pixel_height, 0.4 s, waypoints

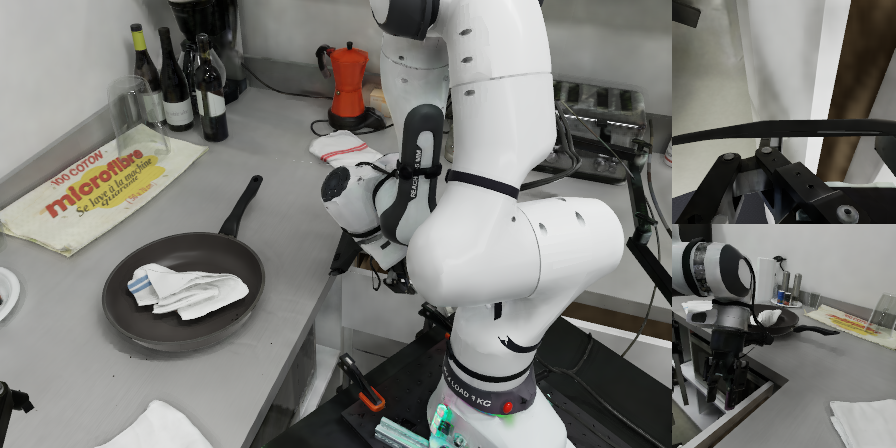R 174 863 904, 52 84 18, 30 -38 87, 70. Camera 1088, 0 62 78, 100 0 0

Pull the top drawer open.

R416293163499500500501
